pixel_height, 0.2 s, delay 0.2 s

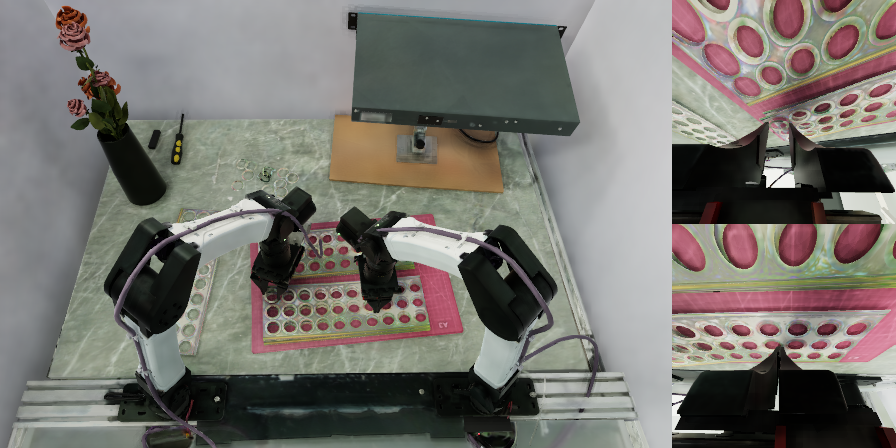R 101 930 362, 0 100 0, 100 0 9, 0. L -121 913 388, -1 100 -2, 94 0 -34, 31. Camera 949, 1 85 52, 100 -1 0

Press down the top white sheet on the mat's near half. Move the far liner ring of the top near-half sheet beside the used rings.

R379307016499500499500 L269261065511497497489
